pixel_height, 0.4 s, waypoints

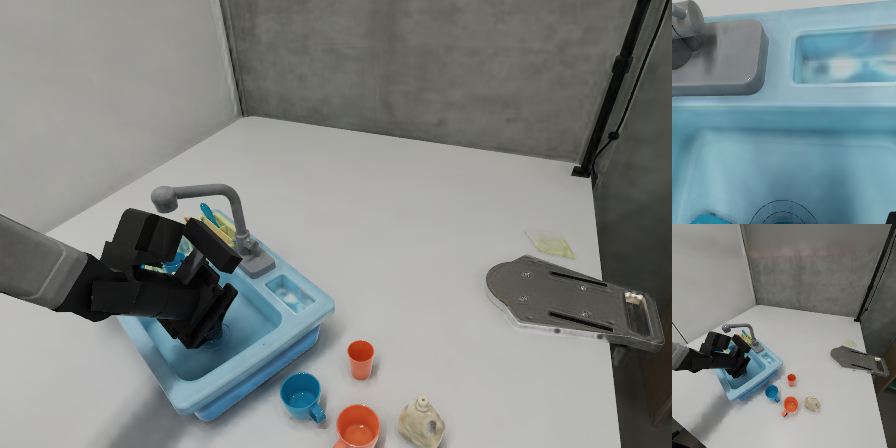R -220 488 424, 33 74 58, 71 21 -67, 42. Camera 565, -2 58 82, 100 4 0

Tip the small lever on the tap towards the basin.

R206324076502502500501
